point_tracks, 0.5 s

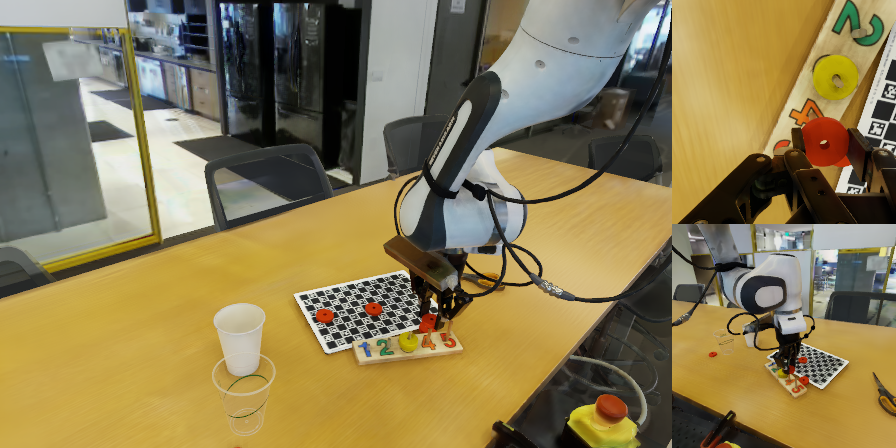R 187 183 849, -7 89 45, -59 -41 70, 37. Camera 593, 4 -90 -42
0: (443.2, 265.8, 0.794)
1: (443.0, 326.2, 0.829)
2: (421.3, 309.9, 0.869)

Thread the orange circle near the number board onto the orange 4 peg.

0: (444.9, 271.3, 0.783)
1: (436.3, 323.8, 0.838)
2: (428.7, 317.6, 0.852)
